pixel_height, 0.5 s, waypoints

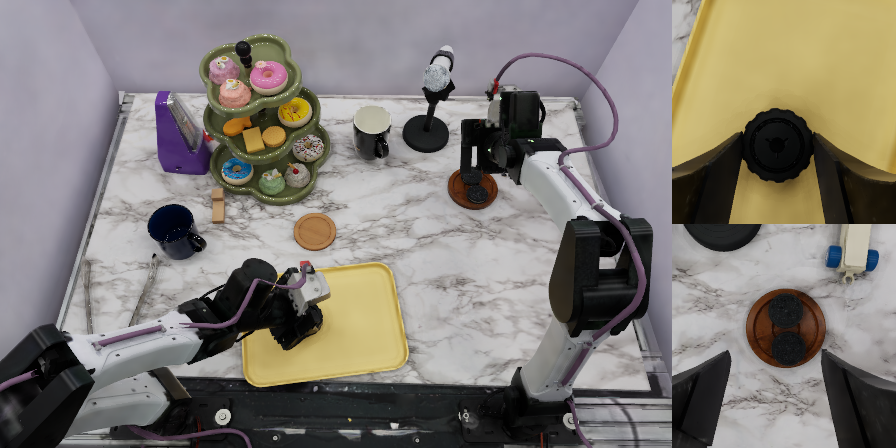R 298 823 639, -3 71 71, 100 0 4, 75. L -50 909 343, 73 59 34, 41 1 -91, 56. Camera 955, 0 86 51, 100 0 0

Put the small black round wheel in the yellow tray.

R483160131500500500499 L309316039501500500459
